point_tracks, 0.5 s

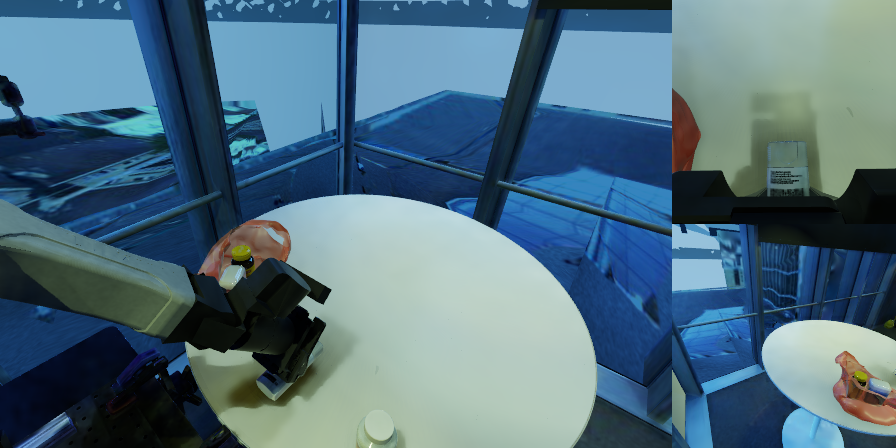R -76 239 565, 37 39 84, 79 35 -51, 40. Camera 553, 4 -84 -54
0: (250.3, 360.6, 0.463)
1: (279.2, 353.9, 0.580)
2: (304.4, 373.9, 0.549)

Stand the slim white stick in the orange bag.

0: (245.5, 371.2, 0.462)
1: (283.0, 367.2, 0.570)
2: (291.5, 373.7, 0.560)
